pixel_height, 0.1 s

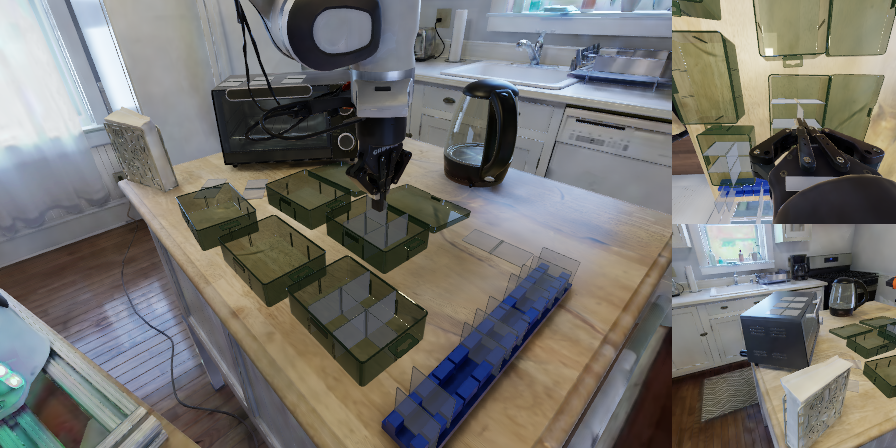R 63 298 525, 1 100 1, 77 -1 64, 2. Camera 384, -2 54 84, 100 4 0

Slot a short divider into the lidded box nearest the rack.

R379205081500500500498
